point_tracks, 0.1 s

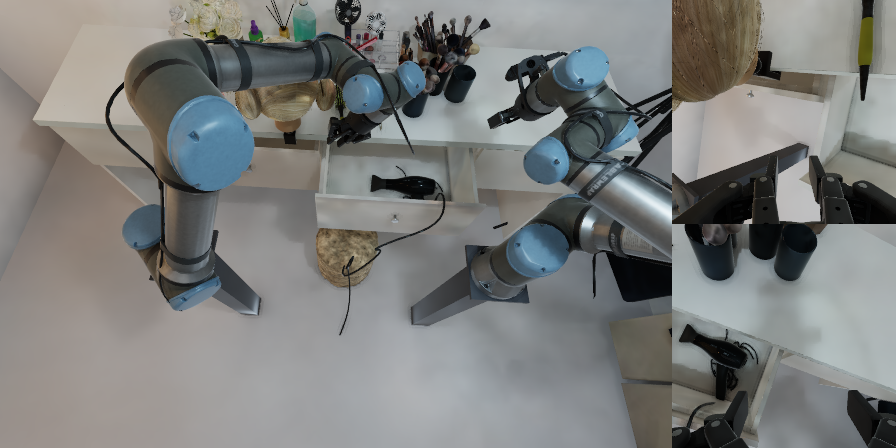R 467 -283 906, 9 -4 100, 94 -33 -9, 88. L -2 -244 993, -55 25 80, 83 10 54, 32. Camera 935, 2 -39 -92
0: (531.3, 104.9, 0.787)
1: (489.9, 126.3, 0.911)
2: (529.3, 111.8, 0.901)
10: (359.8, 121.2, 0.898)
11: (342.4, 143.2, 1.008)
12: (327.7, 139.2, 0.979)

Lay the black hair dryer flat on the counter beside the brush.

0: (524.8, 109.3, 0.800)
1: (485.4, 130.3, 0.925)
2: (524.0, 115.0, 0.914)
10: (355.1, 122.2, 0.887)
11: (338.7, 144.2, 0.997)
12: (323.5, 140.2, 0.970)
